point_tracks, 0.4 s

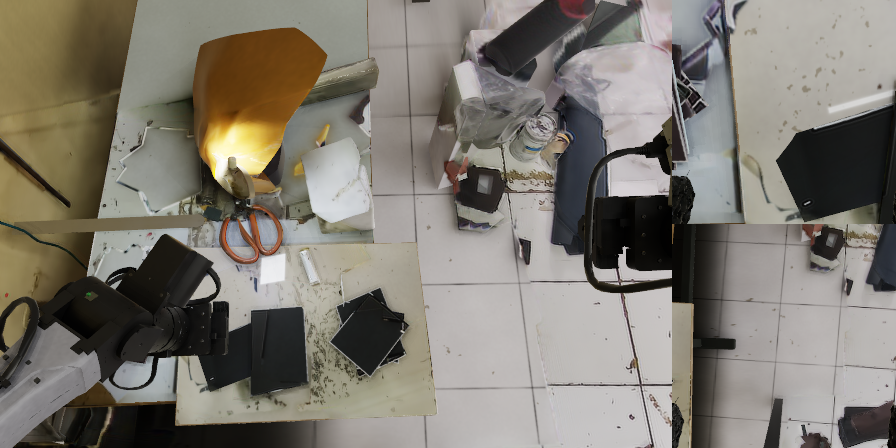R 309 3 537, -4 -6 100, 100 -4 4, 94. L -204 149 711, 4 23 97, 100 -4 -3, 90. Camera 799, 0 -40 -92
0: (720.3, 236.3, 0.417)
1: (576.6, 228.5, 0.535)
2: (682.0, 224.3, 0.539)
10: (157.5, 328.0, 0.594)
11: (229.0, 329.6, 0.709)
12: (150.8, 332.1, 0.712)

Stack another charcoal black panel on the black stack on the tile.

0: (720.4, 236.4, 0.417)
1: (576.6, 228.6, 0.534)
2: (682.0, 224.4, 0.539)
10: (205.0, 331.0, 0.580)
11: (266.9, 329.5, 0.698)
12: (186.4, 335.3, 0.696)
